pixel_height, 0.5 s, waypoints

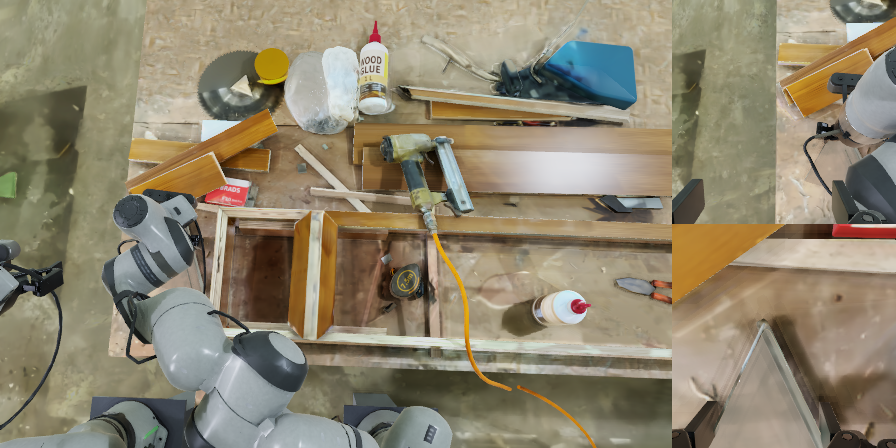R -401 1312 228, 0 100 0, 99 0 -14, 72. L -545 929 123, 1 88 47, 100 1 -4, 88. Camera 1323, 0 98 21, 100 0 0

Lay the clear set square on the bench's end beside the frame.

R182244010500500500514
